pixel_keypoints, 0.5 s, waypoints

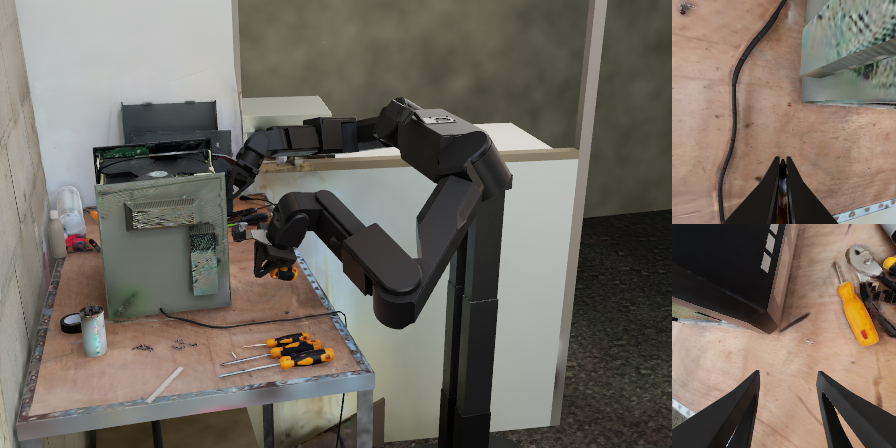R -282 -71 2124, -39 86 -34, -39 18 90, 43. L -162 102 1695, -47 74 47, -29 -64 72, 5. Base. Camera 783, 0 -94 -34

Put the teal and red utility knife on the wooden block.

R393399527374458544371454548 L439537480423614466425620467 B500500500
